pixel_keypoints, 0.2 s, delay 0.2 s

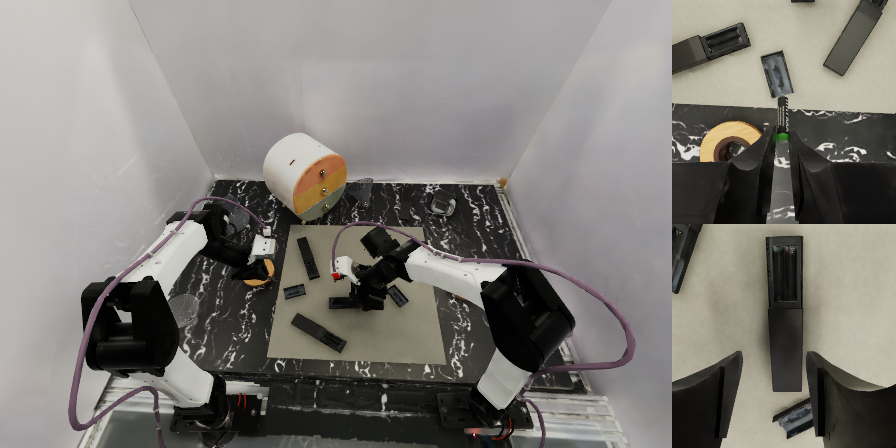R 75 202 806, -52 54 66, 1 -77 64, 56. L -189 134 774, 72 42 55, 1 79 -62, 9. Camera 817, -3 -62 -78

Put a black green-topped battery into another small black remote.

R561586533525626502522584506 L411570522453595513454584505
